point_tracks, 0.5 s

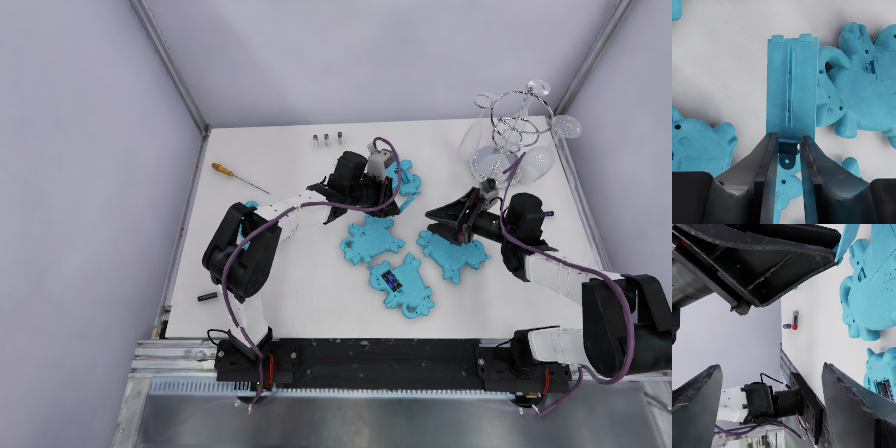R 226 -10 867, -80 -36 49, 28 49 83, 57. L 148 -42 955, 81 -5 58, 56 32 -76, 14. Camera 934, -6 -49 -87
0: (484.7, 239.5, 0.808)
1: (432.3, 211.1, 0.835)
2: (434.6, 227.7, 0.899)
10: (357.2, 208.7, 0.885)
11: (398.3, 209.7, 0.943)
12: (389.3, 205.8, 0.968)

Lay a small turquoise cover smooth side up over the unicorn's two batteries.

0: (457.9, 216.4, 0.843)
1: (405.7, 198.0, 0.836)
2: (403.6, 217.2, 0.901)
10: (325.5, 222.9, 0.833)
11: (367.6, 198.4, 0.875)
12: (364.8, 202.1, 0.892)
